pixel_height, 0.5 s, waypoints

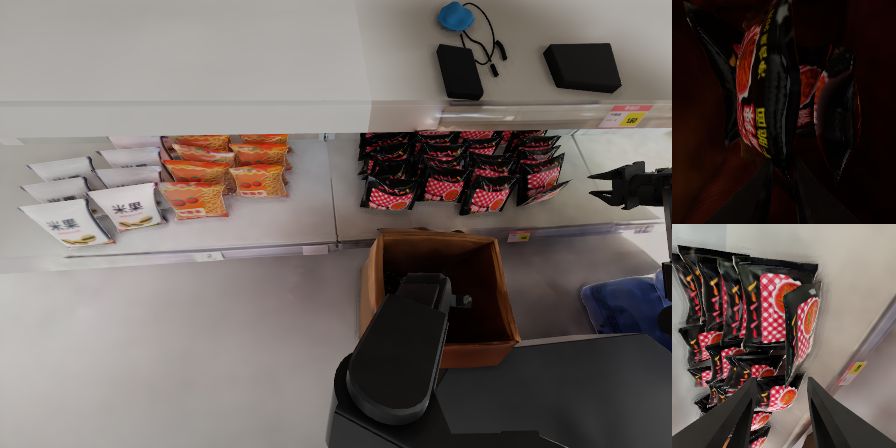R 739 635 387, -20 85 49, 34 53 -78, 40. L 257 740 98, 9 99 5, -8 6 -100, 16. Camera 820, 9 93 37, 100 -10 0

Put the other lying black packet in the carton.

R594185185500500500501 L411301076500500500499
